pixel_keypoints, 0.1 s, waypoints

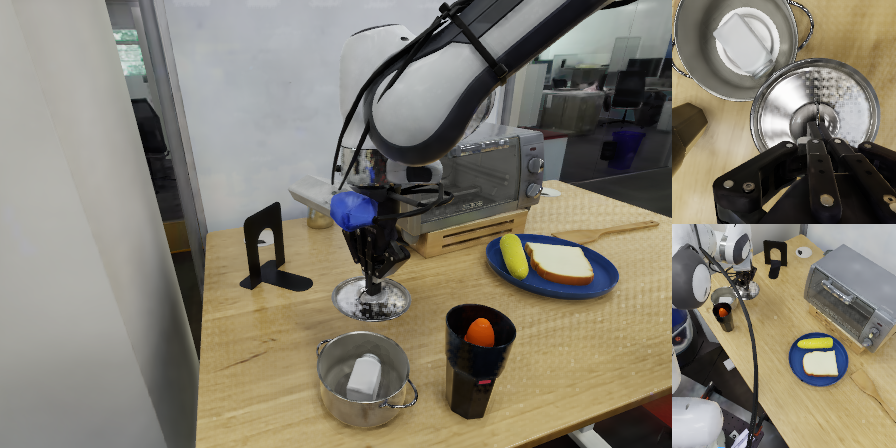R 57 95 545, 3 92 38, -54 -31 79, 3. Camera 417, -3 -91 -42

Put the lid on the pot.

R537507378541629401531620393
